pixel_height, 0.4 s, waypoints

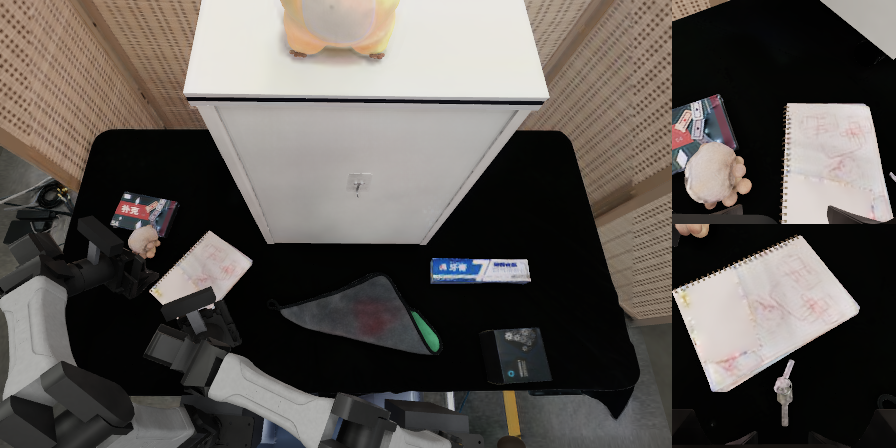R -242 844 71, -21 81 55, 93 -2 38, 44. L -421 798 206, 45 70 55, 80 -5 -60, 74. Camera 901, 1 93 37, 100 -1 0

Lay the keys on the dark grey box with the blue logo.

R222318014495485498501
